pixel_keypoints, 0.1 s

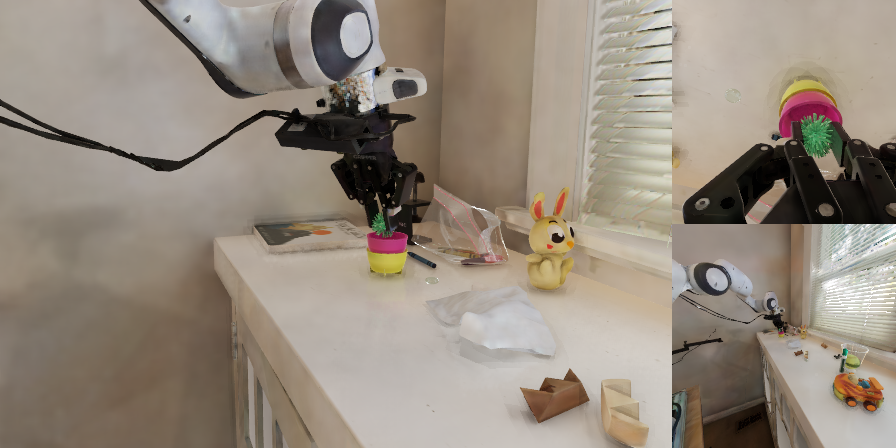R 66 -6 820, 21 88 42, -72 -15 68, 28. Camera 238, 0 -98 -20

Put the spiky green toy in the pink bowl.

R531386510556503522545500499
